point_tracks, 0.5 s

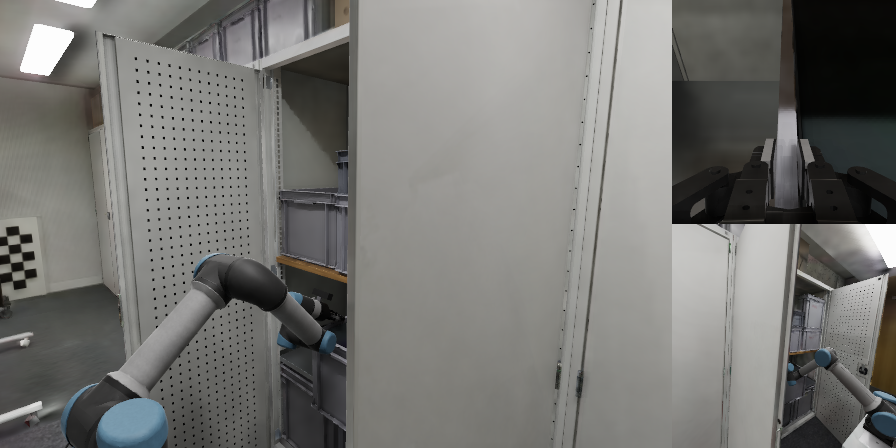R 15 391 1492, 63 38 67, 70 10 -71, 14. Camera 728, 0 -99 -14
0: (320.5, 311.5, 1.411)
1: (336.7, 316.6, 1.504)
2: (342.4, 318.9, 1.480)

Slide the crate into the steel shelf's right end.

0: (330.4, 312.4, 1.393)
1: (347.4, 317.9, 1.481)
2: (350.9, 319.3, 1.467)
